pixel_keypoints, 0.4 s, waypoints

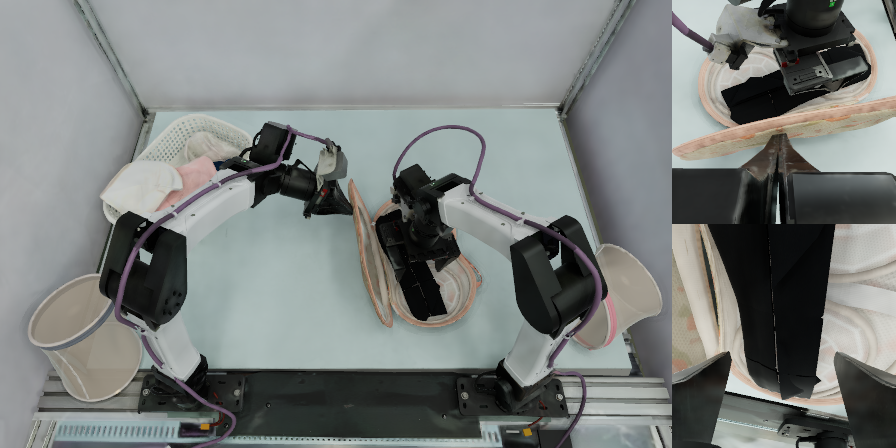R 172 94 987, -8 46 89, 96 -21 19, 87. L 25 -32 926, 94 24 25, -7 85 -52, 0. Camera 963, -2 -51 -86

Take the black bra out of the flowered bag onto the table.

R595536511558582510607564508 L455454501513483502513470502
